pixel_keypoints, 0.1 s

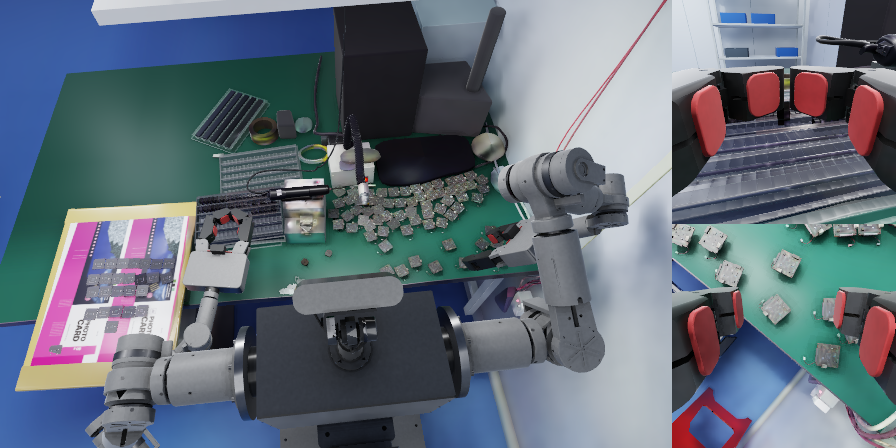R 459 82 1294, -28 19 94, 71 -62 34, 106. L -344 -49 1360, 8 -85 52, 100 8 -2, 2. Camera 1284, -2 -50 -87

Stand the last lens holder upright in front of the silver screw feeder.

R669530500633556501654521499 L390530496400482496396483495
